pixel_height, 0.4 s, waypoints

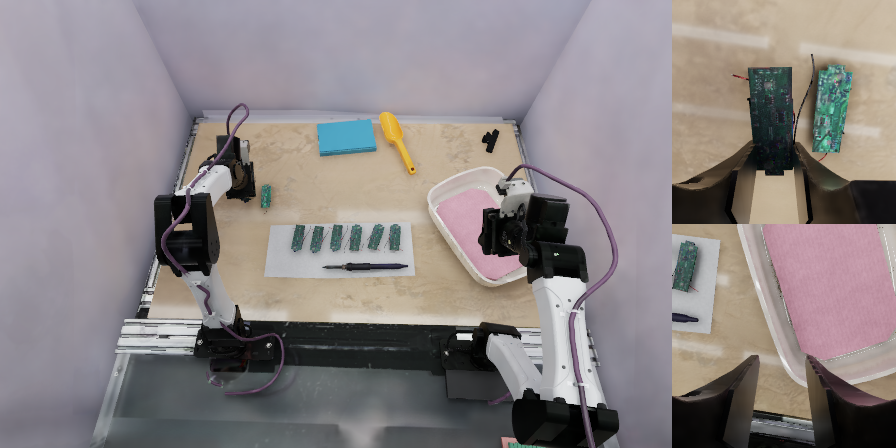R 339 765 376, -10 72 69, 99 0 14, 39. L -286 920 601, -4 87 48, 100 0 9, 28. Camera 977, -2 88 48, 100 2 0

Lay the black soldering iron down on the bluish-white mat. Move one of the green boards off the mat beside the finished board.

R491237212500500500501 L247201018489505500485
